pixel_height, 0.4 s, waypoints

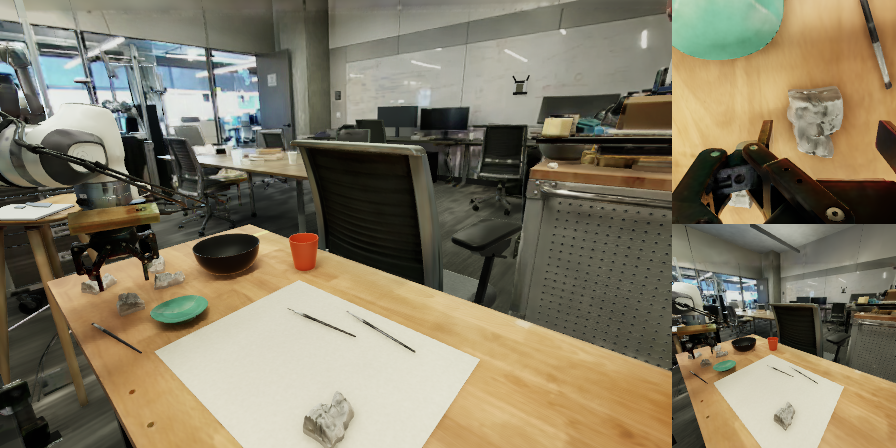R -446 322 619, -1 100 0, -82 -1 -57, 72. Camera 387, -1 31 95, 100 2 0

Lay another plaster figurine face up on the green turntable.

R130302018499500499499
